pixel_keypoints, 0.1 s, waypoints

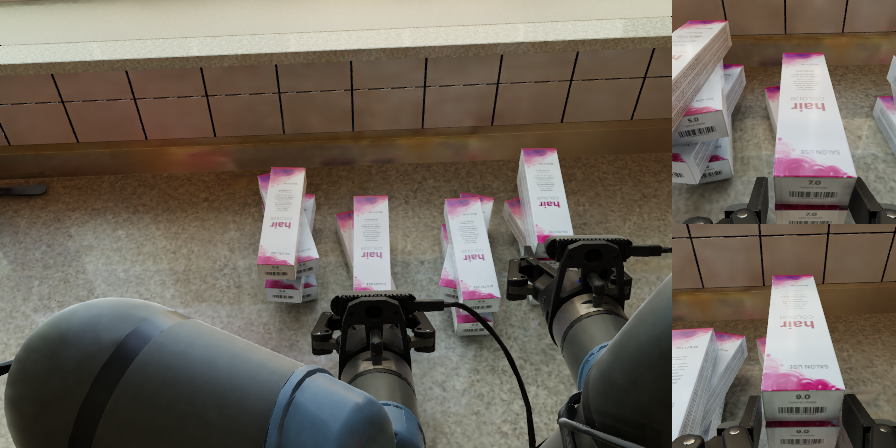R 269 39 1015, 4 -39 92, 100 -1 -5, 57. L 44 102 1008, 2 -36 93, 100 -3 -3, 56. Camera 897, -4 -65 -76

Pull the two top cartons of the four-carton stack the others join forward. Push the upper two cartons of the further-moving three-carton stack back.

R735623507684555507742555507 L539704508565632508508634507
